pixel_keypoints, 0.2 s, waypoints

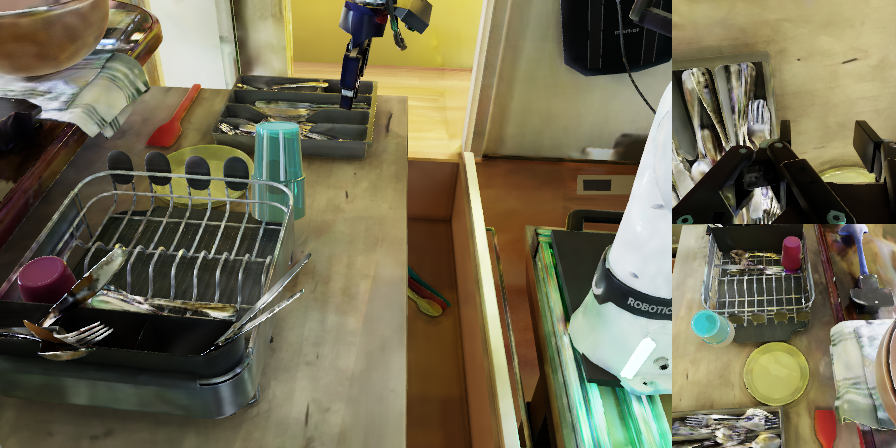R 23 -216 1030, -15 82 55, -19 52 -83, 47. Camera 636, 0 -77 -63

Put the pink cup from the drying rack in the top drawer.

R463191464460287474454315457
